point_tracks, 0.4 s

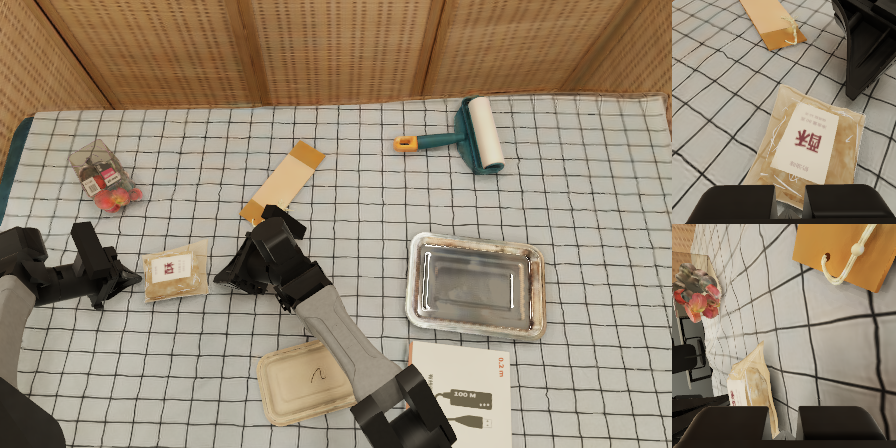R -218 105 873, -76 -8 64, 55 44 71, 0. L -376 105 878, 66 -12 74, 53 78 -34, 0. Camera 871, -1 -37 -93
0: (261.3, 290.9, 0.796)
1: (214.7, 278.2, 0.866)
2: (222.5, 282.1, 0.880)
10: (65.3, 295.4, 0.789)
11: (137.1, 284.6, 0.875)
12: (133.0, 275.8, 0.882)

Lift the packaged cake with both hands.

0: (261.8, 290.5, 0.801)
1: (215.3, 277.4, 0.871)
2: (223.1, 281.2, 0.885)
10: (63.0, 297.7, 0.785)
11: (135.4, 286.8, 0.870)
12: (131.3, 278.0, 0.877)
